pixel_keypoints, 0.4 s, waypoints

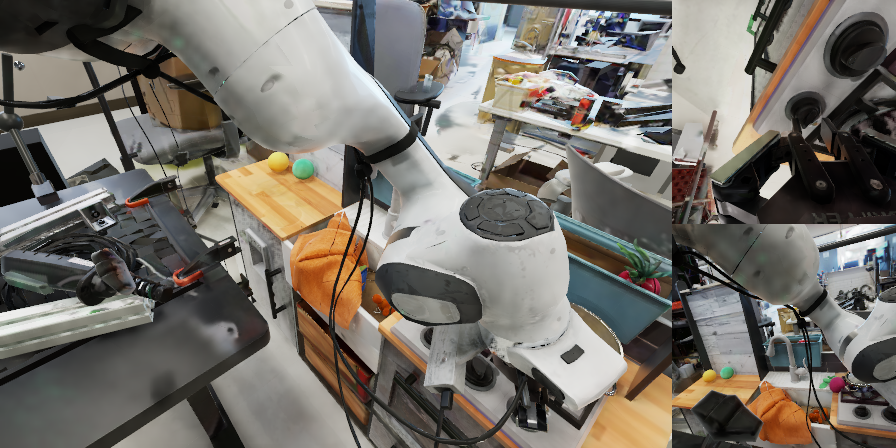R 273 247 465, 39 75 53, 33 -65 68, 30. Camera 633, 1 -80 -60

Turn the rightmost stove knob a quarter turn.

R688697501697797498695738504
